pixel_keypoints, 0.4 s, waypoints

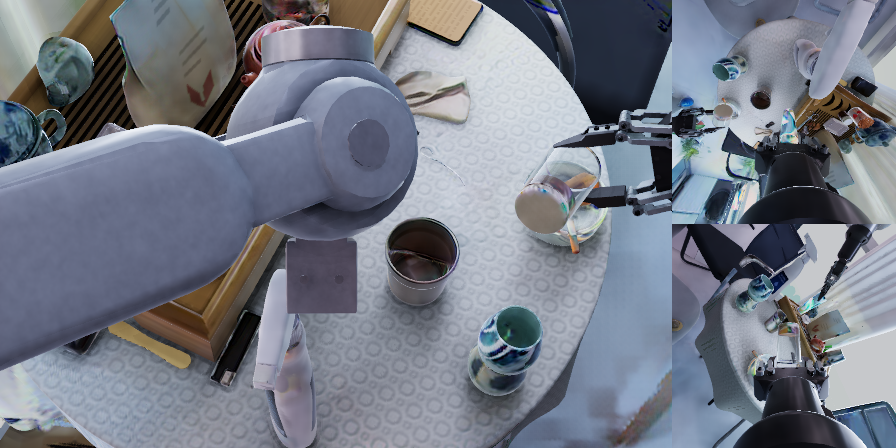R 229 -53 880, -90 7 43, -28 -85 -45, 56. L -12 -48 749, -2 -3 100, -100 2 -2, 41. Camera 841, 1 -47 -88

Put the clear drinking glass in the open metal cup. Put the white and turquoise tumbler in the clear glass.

R847403468715431453711399458 L485407500473416500498415500
